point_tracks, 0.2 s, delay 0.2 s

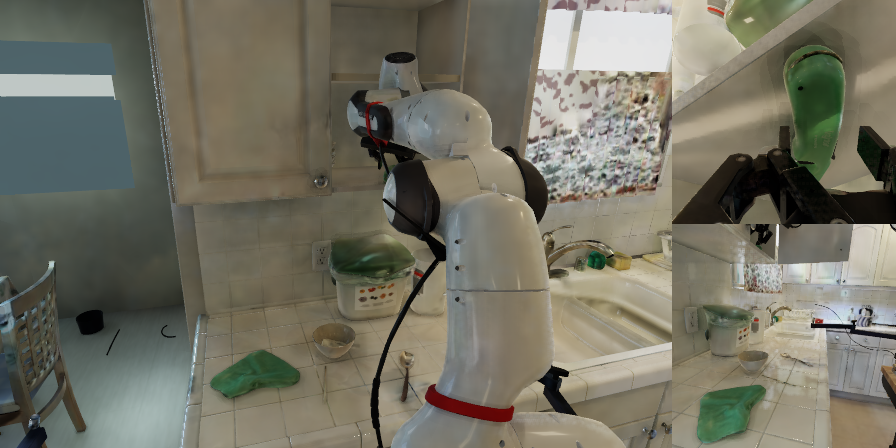R 157 -165 1141, 4 59 80, -94 -26 24, 54. Camera 730, 0 -95 -31
0: (392.9, 135.5, 1.044)
1: (402.2, 170.3, 1.132)
2: (377.5, 164.6, 1.149)

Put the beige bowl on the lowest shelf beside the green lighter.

0: (393.0, 132.2, 0.988)
1: (403.3, 168.4, 1.077)
2: (377.9, 161.6, 1.097)
